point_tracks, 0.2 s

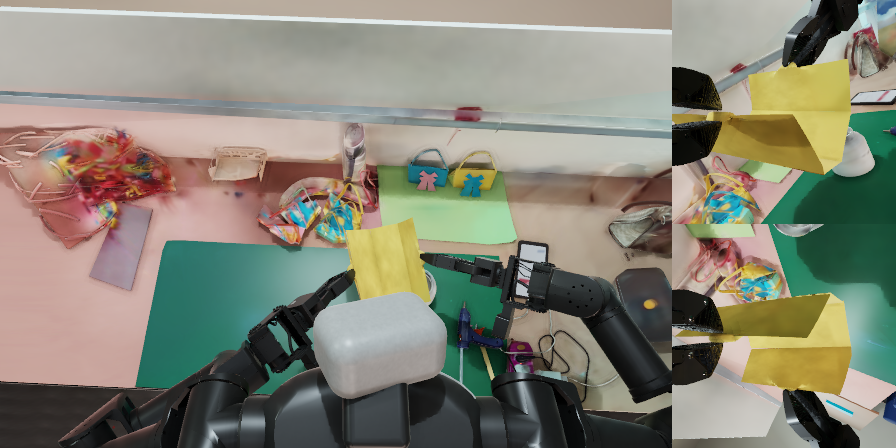R 203 74 1146, -86 -20 48, -48 -6 -88, 9. L 29 111 1131, 65 -50 57, -54 24 81, 9. Camera 1338, -2 -39 -92
0: (478.2, 269.6, 1.088)
1: (427.7, 256.9, 1.158)
2: (423.7, 256.9, 1.133)
10: (313.1, 305.6, 1.062)
11: (345.6, 274.6, 1.143)
12: (352.8, 272.6, 1.120)

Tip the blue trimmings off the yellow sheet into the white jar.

0: (442.8, 266.8, 1.094)
1: (396.5, 265.3, 1.173)
2: (392.1, 265.5, 1.157)
10: (294.9, 321.7, 1.052)
11: (322.4, 293.2, 1.149)
12: (327.6, 290.0, 1.136)
